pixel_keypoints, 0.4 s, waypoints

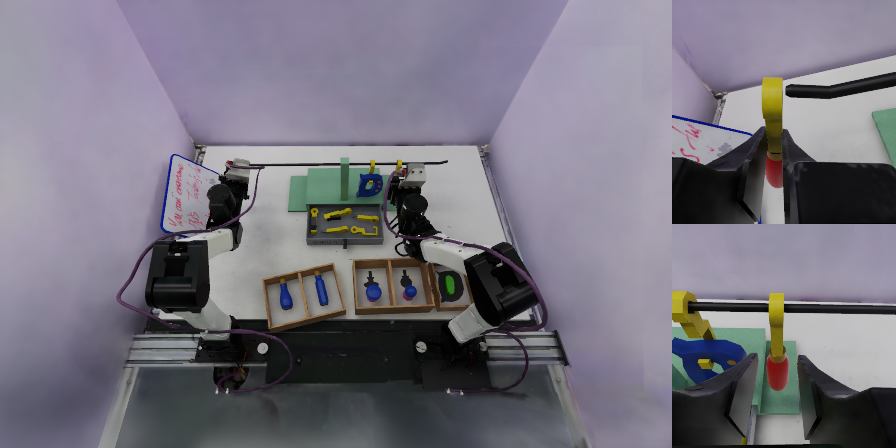R 191 -133 954, 0 -85 52, 100 0 -1, 34. L -301 -155 987, 0 -85 53, 96 15 24, 12. Camera 950, -1 -52 -86

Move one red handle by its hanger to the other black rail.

R568484499552434500573434500 L396472491406424489399422492
